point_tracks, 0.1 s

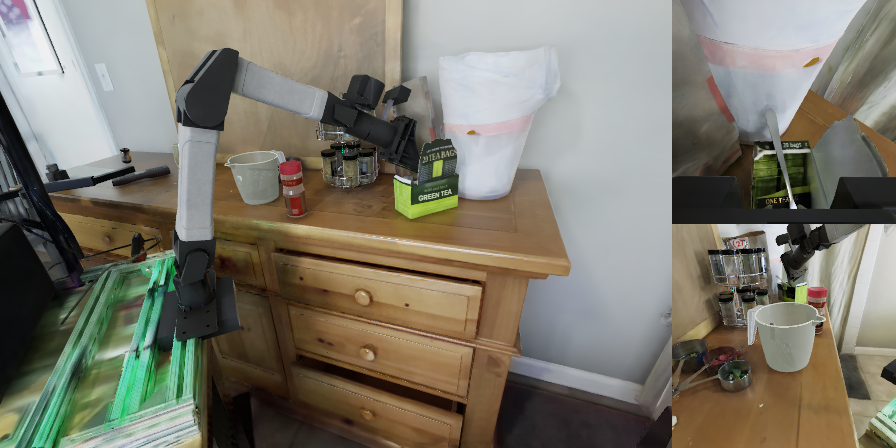R 187 -128 773, 92 29 27, 21 23 -95, 21. Camera 355, -8 -89 -46
0: (370.5, 151.1, 0.741)
1: (412.3, 168.6, 0.793)
2: (420.1, 169.8, 0.754)

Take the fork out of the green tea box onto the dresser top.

0: (370.8, 148.6, 0.740)
1: (413.0, 165.5, 0.791)
2: (420.7, 166.7, 0.753)
